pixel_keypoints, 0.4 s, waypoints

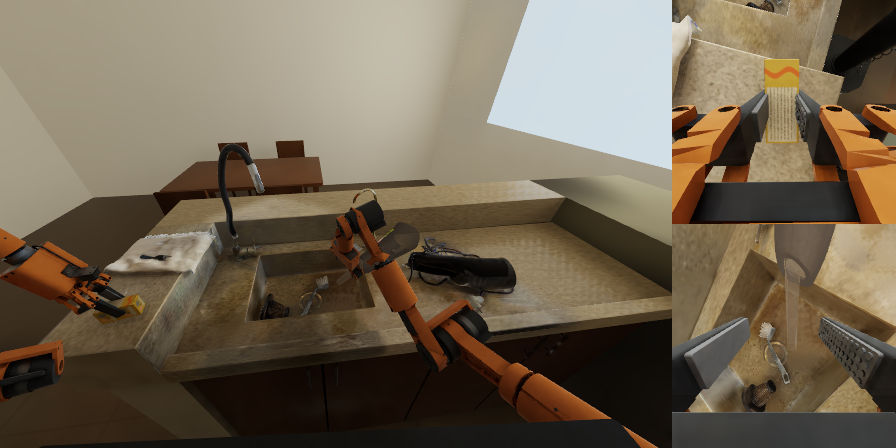R 37 151 776, 6 44 89, 65 66 -37, 72. L -526 199 528, 31 71 63, 36 53 -77, 25. Base. Camera 791, -1 -83 -56

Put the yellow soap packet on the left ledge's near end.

R510547501502549500519578501 L236589520285638523291620511 B500500500
